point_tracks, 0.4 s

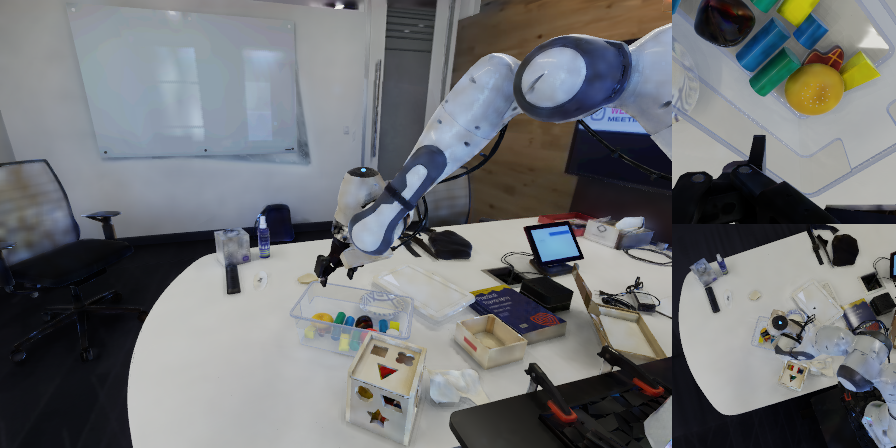R 2 162 927, -16 82 55, -87 15 -47, 82. Camera 664, 2 -94 -35
0: (344.1, 248.1, 0.860)
1: (351.9, 276.9, 0.951)
2: (320.7, 285.3, 0.902)

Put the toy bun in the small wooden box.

0: (336.8, 264.3, 0.901)
1: (342.0, 289.2, 0.996)
2: (314.4, 300.4, 0.937)
